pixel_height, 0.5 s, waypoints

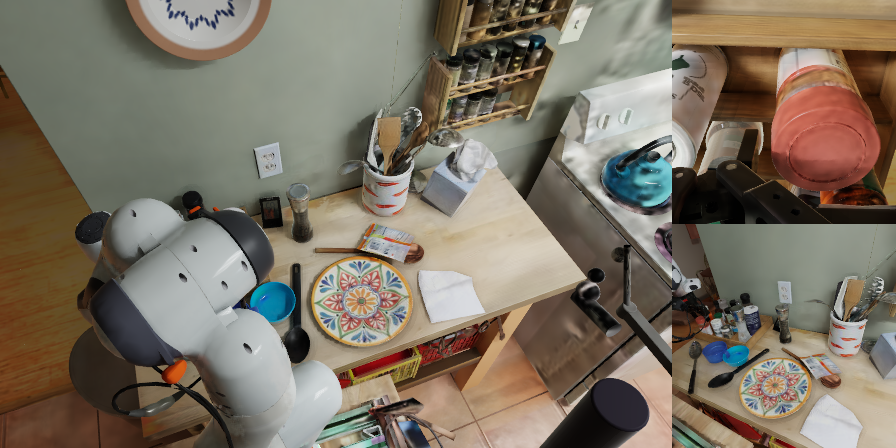R -464 1016 588, -7 98 19, -94 0 -35, 85. Camera 1126, 0 79 61, 100 0 0

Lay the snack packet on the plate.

R144281150500500500499
